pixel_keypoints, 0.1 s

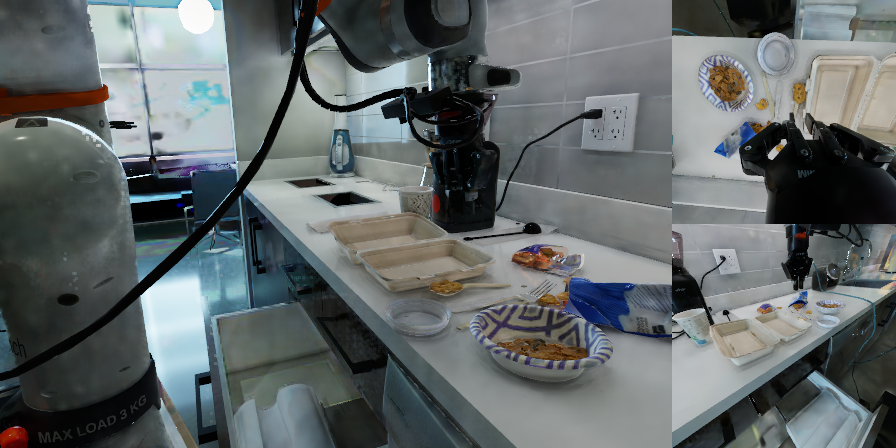R 199 -28 669, 9 98 20, -35 -15 92, 21. Camera 292, -4 -97 -24

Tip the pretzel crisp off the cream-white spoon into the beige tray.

R644417538649531540634520546
